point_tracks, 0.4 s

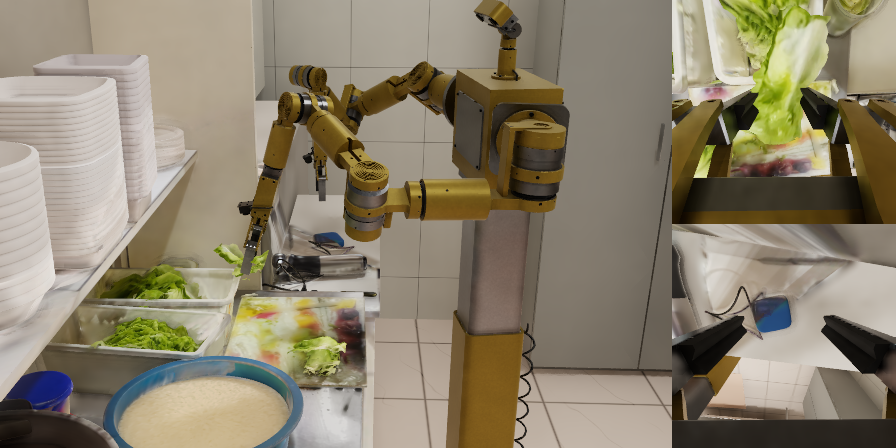R -48 -84 2424, 1 94 34, -10 -33 94, 91. L -198 88 1740, -27 88 38, 7 -38 92, 48. Camera 842, 0 -94 -34
0: (320.0, 160.4, 2.384)
1: (322.3, 202.8, 2.372)
2: (319.4, 192.2, 2.476)
10: (260.7, 215.8, 1.694)
11: (251.0, 256.6, 1.772)
12: (245.7, 269.6, 1.708)

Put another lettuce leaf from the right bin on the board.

0: (320.0, 160.3, 2.384)
1: (322.2, 202.8, 2.372)
2: (319.4, 192.2, 2.476)
10: (270.0, 217.4, 1.694)
11: (260.1, 258.3, 1.772)
12: (255.4, 271.4, 1.708)
